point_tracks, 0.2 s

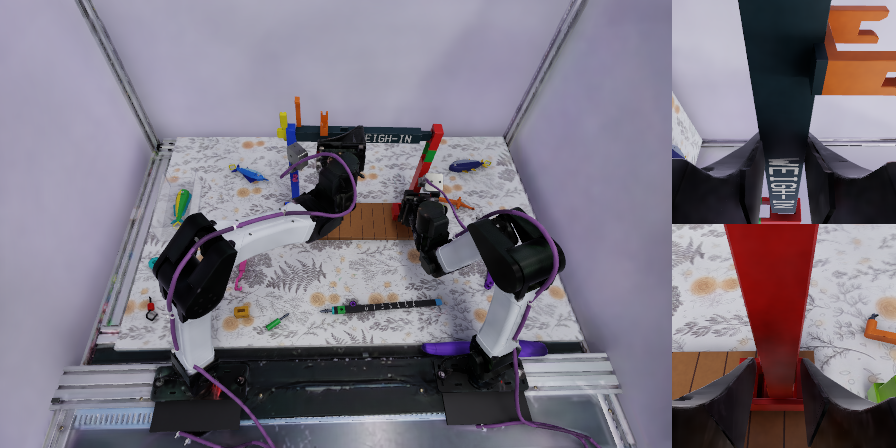R 202 -62 1036, -3 -71 71, 100 4 8, 35. L 44 -195 848, -1 -82 57, 3 -57 -82, 28. Camera 899, 2 -57 -82
0: (418.9, 233.3, 0.951)
1: (400.6, 200.7, 1.034)
2: (420.7, 201.6, 1.039)
10: (358.3, 176.9, 0.780)
11: (356.7, 127.5, 0.828)
12: (355.0, 143.9, 0.868)

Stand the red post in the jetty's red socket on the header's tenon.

0: (420.7, 226.3, 0.923)
1: (402.2, 194.2, 1.008)
2: (423.2, 194.4, 1.010)
10: (355.7, 177.0, 0.775)
11: (355.7, 132.2, 0.834)
12: (355.2, 139.1, 0.851)
